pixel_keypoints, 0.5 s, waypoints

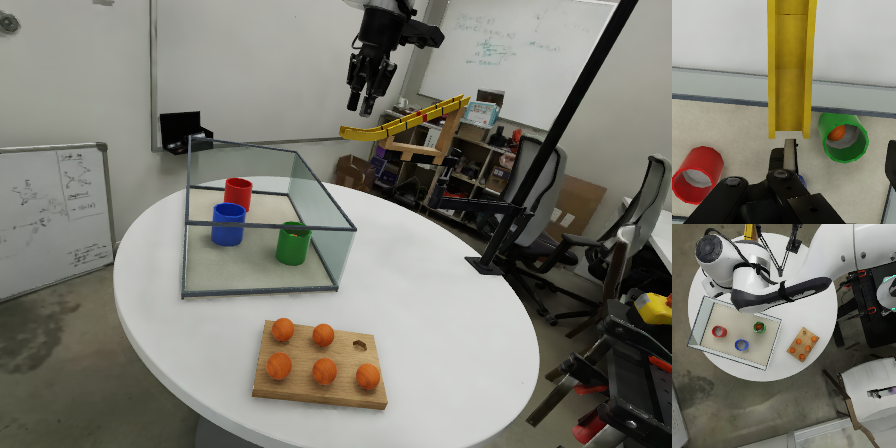R 45 -229 651, -26 87 42, 42 50 -76, 52. Camera 397, 25 -86 -44

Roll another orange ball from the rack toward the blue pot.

R546277256514386286534408274
